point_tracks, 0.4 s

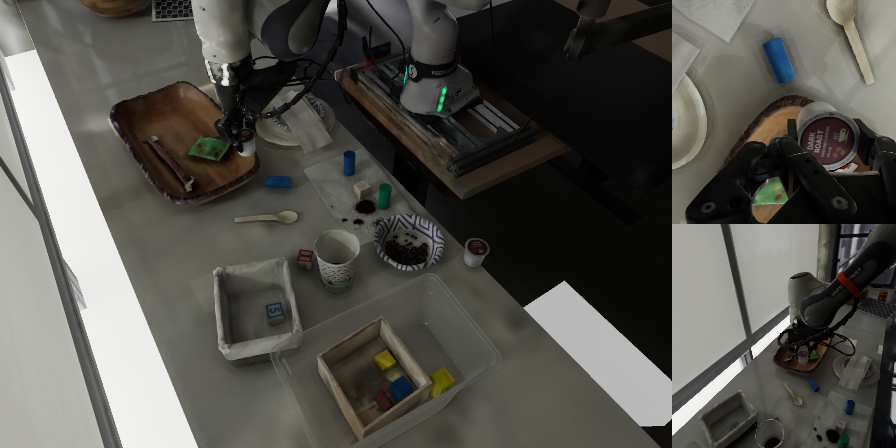R -198 -183 1090, 1 63 78, -44 70 -56, 49. Camera 871, 0 -65 -76
0: (235.7, 94.0, 0.996)
1: (253.4, 130.2, 1.109)
2: (236.1, 149.7, 1.071)

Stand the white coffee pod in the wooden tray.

0: (205.8, 108.7, 1.073)
1: (219.9, 148.5, 1.171)
2: (211.7, 155.4, 1.155)
